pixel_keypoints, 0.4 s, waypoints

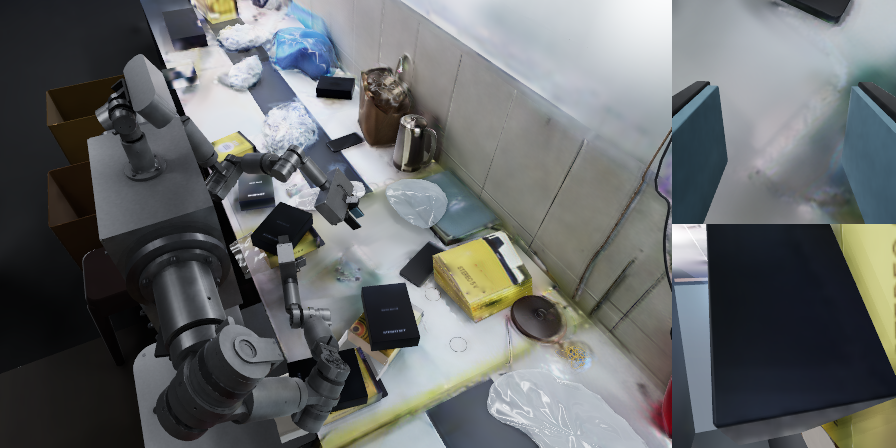R -154 81 1309, -18 -55 81, 5 82 57, 81. L 62 -13 1306, 61 64 47, -23 71 -66, 40. Camera 1106, -1 -68 -74

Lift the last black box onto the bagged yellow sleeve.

R455594472450532473454575477 L496454502518504502522483502
